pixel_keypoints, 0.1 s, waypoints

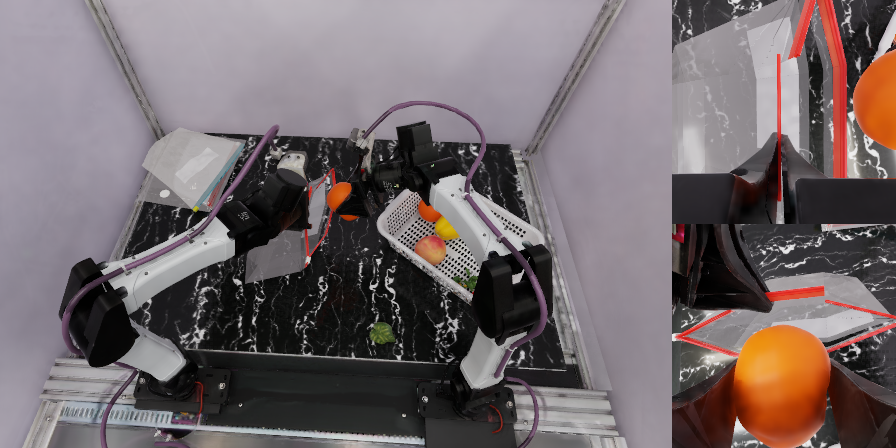R 17 -58 890, -92 10 39, 20 -73 65, 64. L -68 -28 916, 28 -32 90, 96 10 -27, 2. Camera 967, 0 -55 -83

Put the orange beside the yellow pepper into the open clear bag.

R547451512491465520495443490 L449508500473482501466481499
